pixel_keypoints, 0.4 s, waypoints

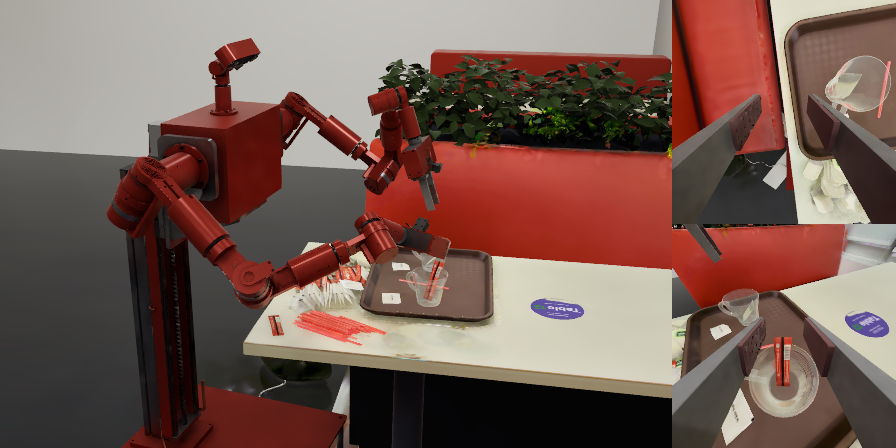R 233 58 1831, 56 20 80, 77 23 -60, 37. L 262 -58 2128, 30 93 22, -33 32 -89, 47. Camera 818, 0 -94 -34

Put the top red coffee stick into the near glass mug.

R559527442577539445595547446 L584406500593473502598464498
